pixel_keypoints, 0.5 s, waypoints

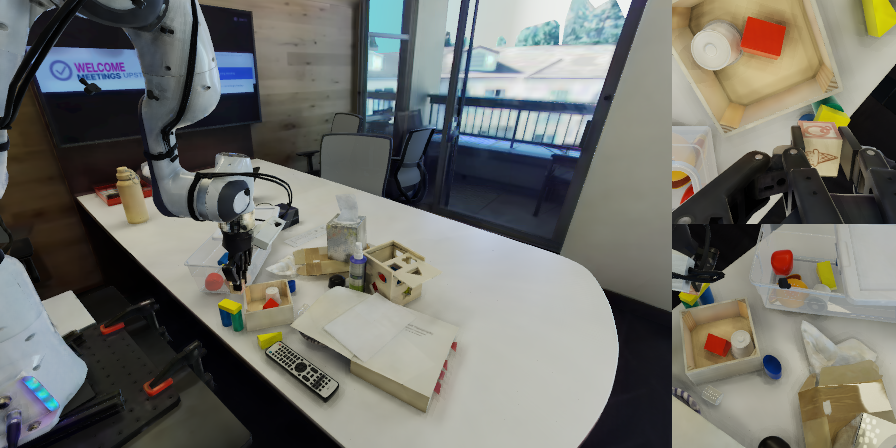R -255 158 869, -7 91 41, -15 40 -90, 29. Camera 647, -1 -90 -43

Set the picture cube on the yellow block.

R391538486398592476392599508
